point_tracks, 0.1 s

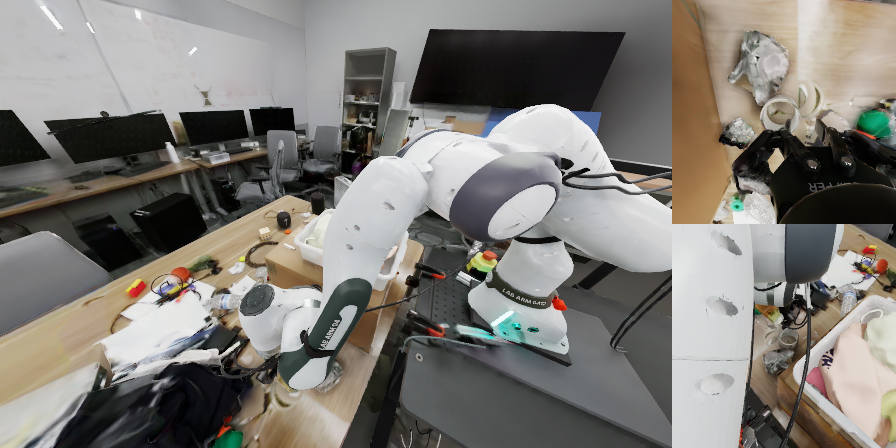R -158 426 565, -1 83 56, -47 49 -73, 42. Camera 789, 2 -82 -58
0: (276.8, 347.6, 0.498)
1: (290.2, 355.4, 0.588)
2: (276.3, 376.8, 0.543)

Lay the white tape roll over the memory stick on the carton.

0: (273.7, 349.9, 0.501)
1: (287.4, 356.2, 0.593)
2: (273.1, 377.5, 0.549)
